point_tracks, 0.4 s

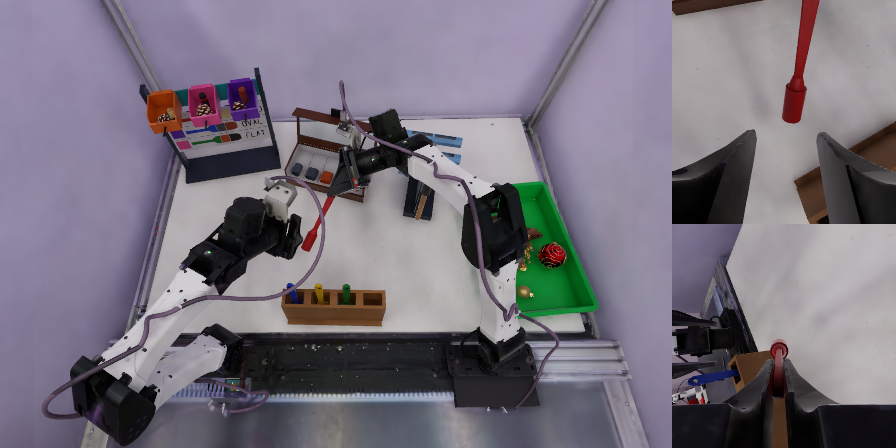R -10 -82 939, -88 26 40, 39 -9 92, 7. L -105 20 879, 46 -32 83, 86 39 -33, 51. Camera 973, -3 -48 -88
0: (377.4, 175.1, 0.892)
1: (329.5, 190.2, 0.927)
2: (333.9, 190.2, 0.951)
10: (256.5, 252.9, 0.779)
11: (302.7, 239.1, 0.867)
12: (277.1, 226.7, 0.890)

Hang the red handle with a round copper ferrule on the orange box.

0: (377.4, 170.7, 0.892)
1: (328.9, 185.0, 0.924)
2: (331.8, 185.4, 0.942)
10: (261.2, 257.5, 0.804)
11: (303.7, 250.8, 0.900)
12: (279.9, 234.8, 0.919)
